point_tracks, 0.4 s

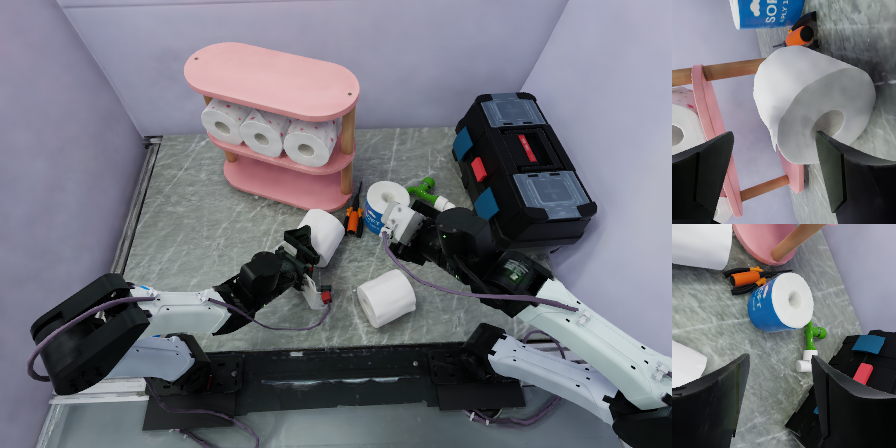R 150 4 747, -47 -40 79, 46 -87 -16, 55. L -69 46 855, 63 -41 66, -17 76 63, 76. Camera 860, 1 -53 -85
0: (452.1, 253.3, 0.653)
1: (400.5, 241.9, 0.753)
2: (418.8, 209.9, 0.741)
10: (268.0, 269.0, 0.776)
11: (304.3, 257.9, 0.886)
12: (309.0, 228.2, 0.825)

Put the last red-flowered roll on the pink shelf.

0: (452.0, 253.4, 0.653)
1: (400.5, 242.0, 0.753)
2: (418.7, 210.0, 0.741)
10: (275.6, 260.3, 0.801)
11: (309.8, 250.2, 0.910)
12: (314.6, 220.9, 0.850)
